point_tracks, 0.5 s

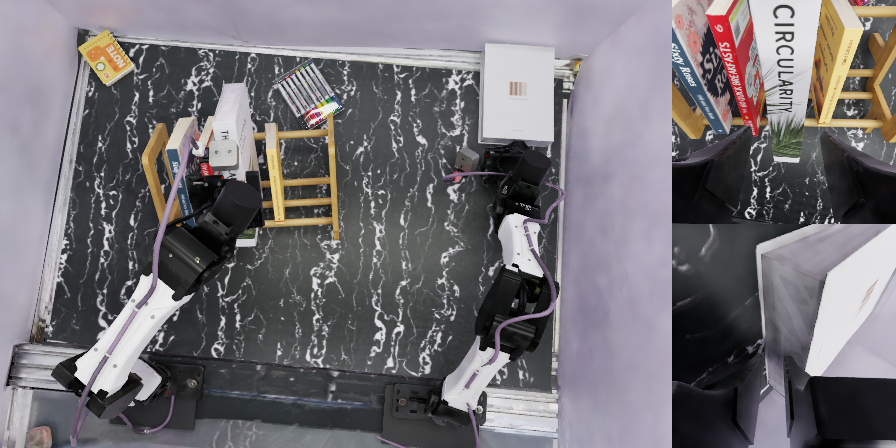R 403 -174 1241, 1 -68 73, 1 -73 -68, 16. L -181 -46 973, -4 -58 82, 100 -4 1, 61. Camera 1231, 0 -13 -99
0: (528.7, 180.0, 1.154)
1: (513.9, 153.2, 1.254)
2: (517.7, 139.8, 1.229)
10: (224.5, 238.8, 0.875)
11: (256.3, 197.0, 0.974)
12: (210.3, 199.1, 0.973)

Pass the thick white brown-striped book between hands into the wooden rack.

0: (528.1, 178.6, 1.152)
1: (512.8, 150.6, 1.250)
2: (516.4, 137.4, 1.225)
10: (224.5, 238.7, 0.875)
11: (256.4, 196.9, 0.973)
12: (210.1, 198.9, 0.973)
